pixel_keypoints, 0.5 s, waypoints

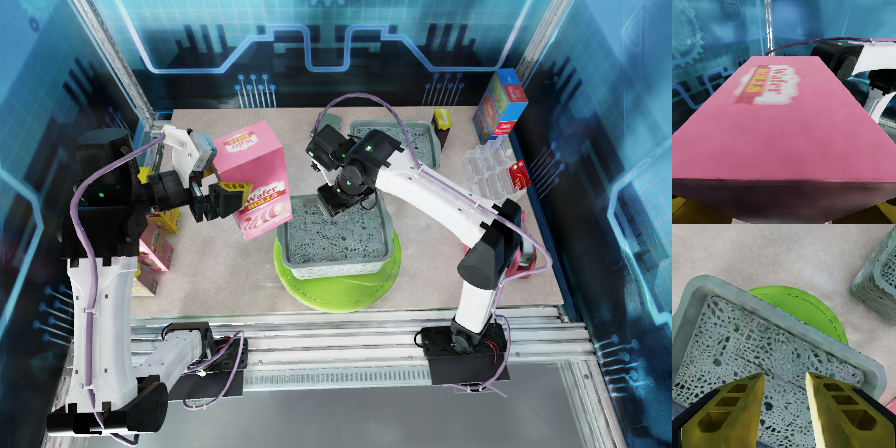R 5 -44 847, -19 26 95, 83 -48 30, 36. L -162 -83 624, 82 -30 49, 52 75 -41, 61. Camera 931, 2 -48 -87

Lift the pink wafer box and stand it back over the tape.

R577410524550435534573418522 L397402598470425567463380563
